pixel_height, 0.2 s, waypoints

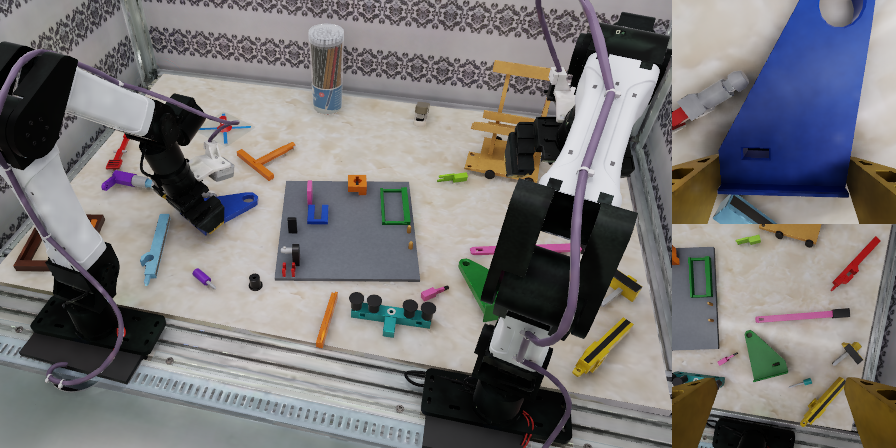R 302 507 616, 3 91 41, 100 -1 -5, 93. L -263 736 775, 14 98 15, 71 1 -70, 85. Camera 755, 0 70 71, 100 1 0

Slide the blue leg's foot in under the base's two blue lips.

R546163249502503501459 L195207037500500500459
